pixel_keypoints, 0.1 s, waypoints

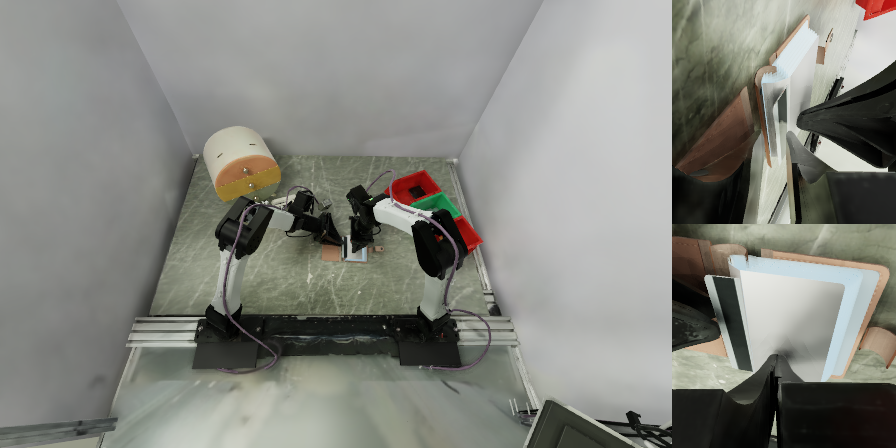R 65 86 1032, -23 44 87, 97 14 19, 0. L 12 63 1056, 89 28 36, 45 -44 -77, 12. Camera 956, 3 -52 -85

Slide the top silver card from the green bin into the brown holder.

R529517507516537507522538507 L473513500505524504502527496
